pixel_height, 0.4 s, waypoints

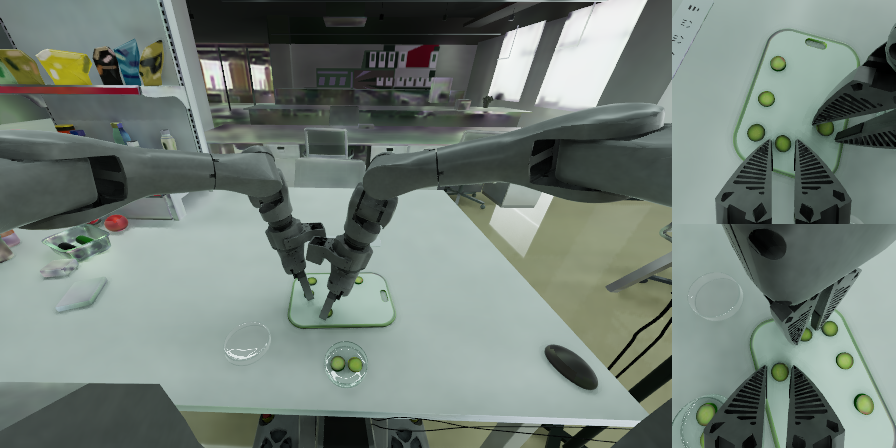R -20 528 459, -27 96 8, 29 0 96, 41. L -78 529 526, 20 98 6, 32 -1 -95, 40. Base. Camera 557, 0 50 87, 100 -1 0

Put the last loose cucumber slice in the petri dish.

R327308027500500500492 L308291023501499500490 B500500500
